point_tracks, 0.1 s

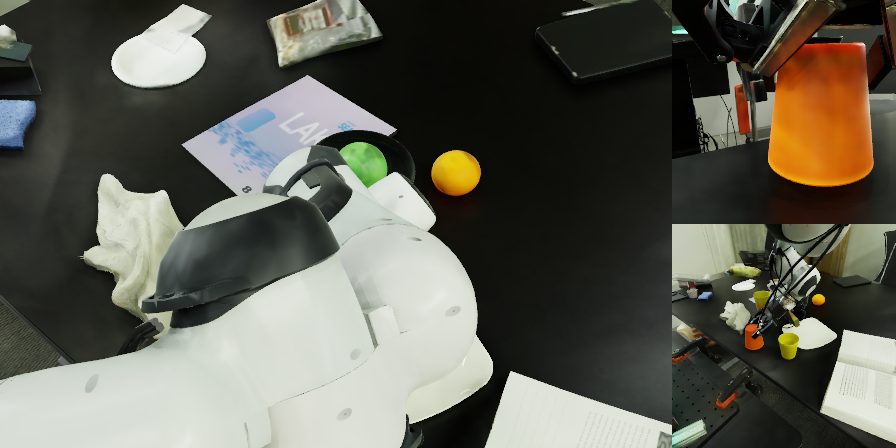R -161 183 1027, -75 63 22, -39 -67 63, 63. Camera 958, 0 -67 -74
0: (276.2, 313.8, 1.001)
1: (214.7, 400.4, 1.000)
2: (195.3, 347.1, 1.053)

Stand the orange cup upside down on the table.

0: (276.5, 314.8, 1.011)
1: (213.8, 390.4, 1.023)
2: (201.9, 358.8, 1.054)
